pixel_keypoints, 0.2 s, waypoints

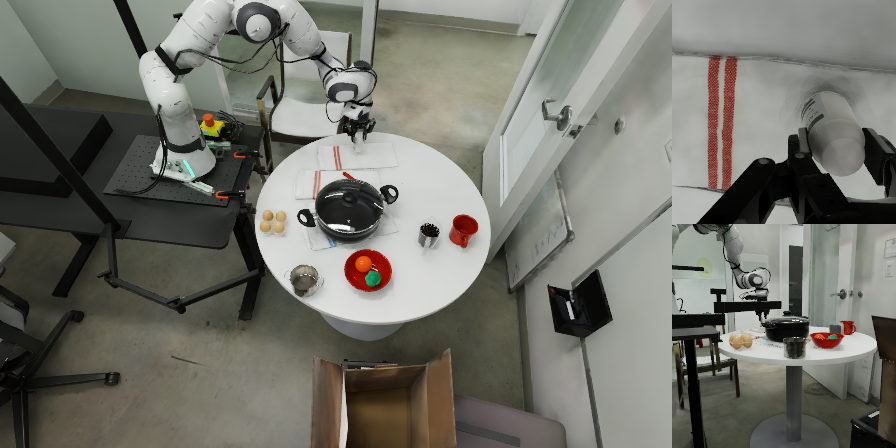R 96 -357 1587, 0 57 82, 98 -17 12, 37. Camera 1171, 1 -57 -82

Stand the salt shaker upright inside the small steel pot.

R524318461520356464525355462
